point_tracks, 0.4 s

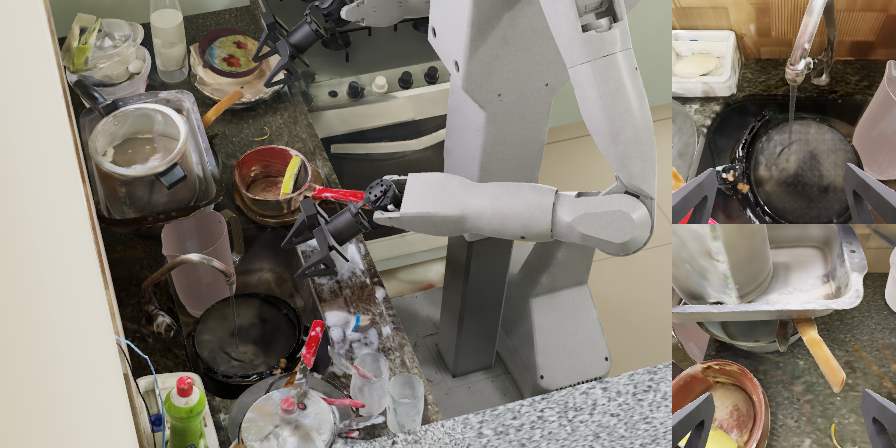R -158 -334 2430, -77 60 23, -31 -67 67, 89. L -79 68 2139, -83 54 17, -30 -68 67, 79. Base. Head 0 60. Camera 1894, 0 -70 -71
0: (305.3, 35.5, 2.402)
1: (270.2, 85.3, 2.393)
2: (256.7, 56.4, 2.467)
10: (346.4, 225.8, 2.119)
11: (287.5, 241.4, 2.173)
12: (301.9, 277.8, 2.106)
base: (0.000, 0.000, 0.000)
head: (0.000, 1.046)

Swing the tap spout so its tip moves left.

done
